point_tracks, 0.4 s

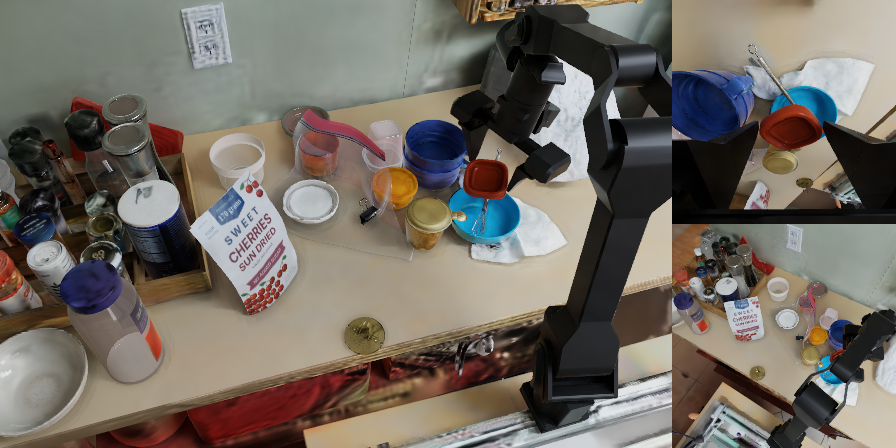R 246 -85 862, -12 66 75, 61 64 -46, 73. Camera 712, 0 -64 -77
0: (520.3, 108.0, 0.772)
1: (470.3, 152.8, 0.883)
2: (514.5, 188.0, 0.840)

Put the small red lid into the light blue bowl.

0: (529.7, 113.5, 0.775)
1: (481.6, 160.1, 0.885)
2: (523.1, 192.9, 0.841)
